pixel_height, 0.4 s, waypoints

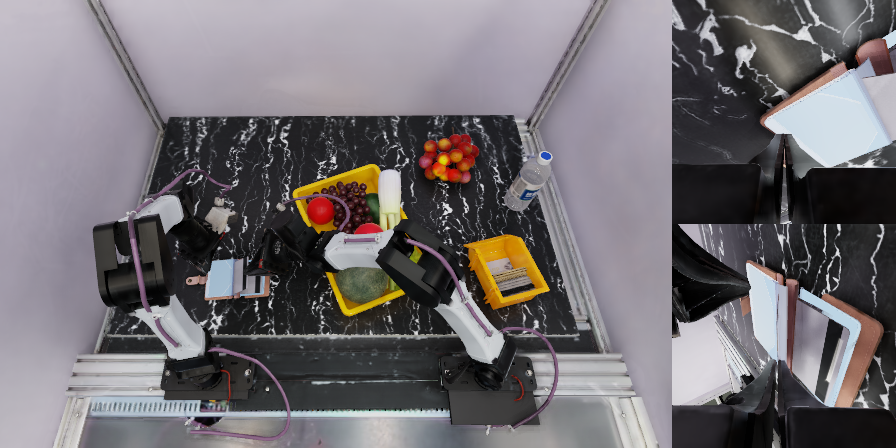R -221 919 410, -82 56 16, 57 82 5, 0. L -335 947 426, 19 98 2, 84 -15 -52, 0. Camera 963, -1 86 50, 100 1 0

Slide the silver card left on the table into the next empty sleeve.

R236269044501500500499 L207268016
